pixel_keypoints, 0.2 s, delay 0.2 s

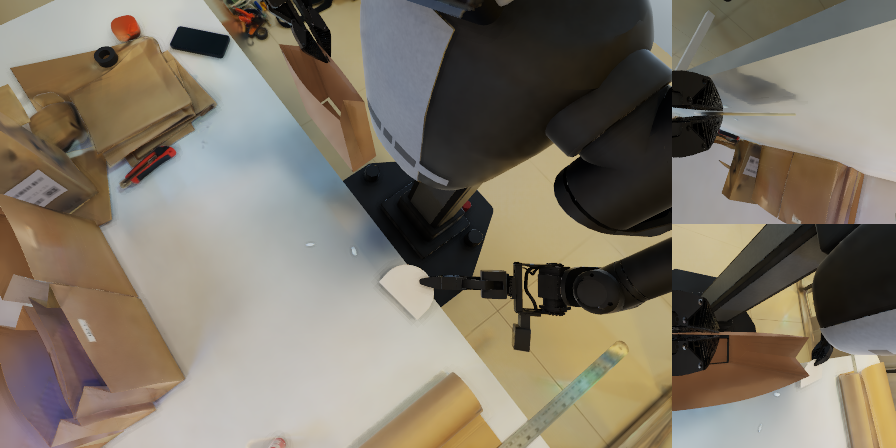R -21 -325 733, 53 71 45, -80 59 1, 1. L 196 126 829, -94 2 33, -33 -7 -94, 3. Camera 875, 0 -31 -95

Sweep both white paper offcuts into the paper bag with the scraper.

R453160500493247500486255500 L646589488586585494587585487
